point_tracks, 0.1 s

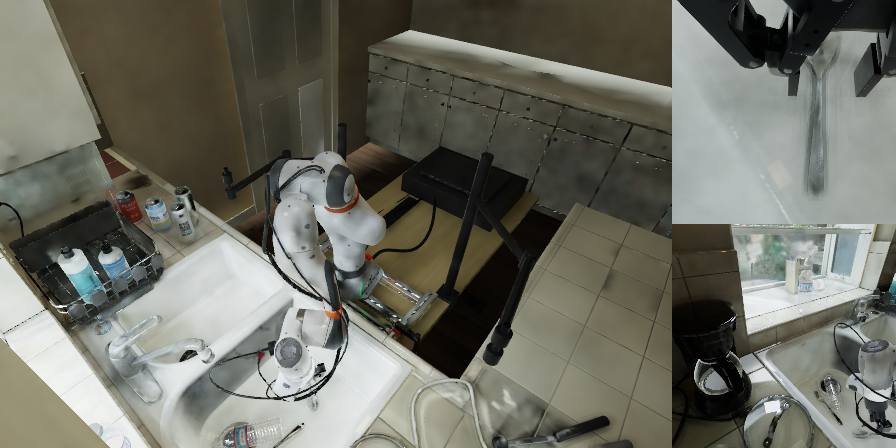R -91 495 1243, 8 53 84, -96 28 -9, 45. Camera 1001, 0 -75 -66
0: (301.6, 372.0, 1.141)
1: (317.2, 376.9, 1.245)
2: (297.6, 383.4, 1.240)

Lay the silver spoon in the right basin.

0: (301.9, 371.9, 1.145)
1: (316.8, 376.9, 1.249)
2: (298.6, 382.7, 1.244)
